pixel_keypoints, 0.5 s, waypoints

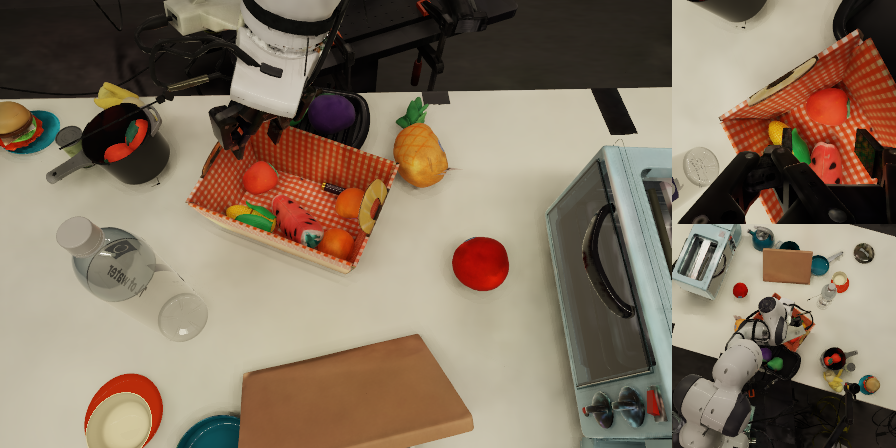R -112 -112 601, -31 40 86, 76 -45 48, 56. Camera 631, -2 -45 -89

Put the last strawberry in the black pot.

R446302528406408516450372524
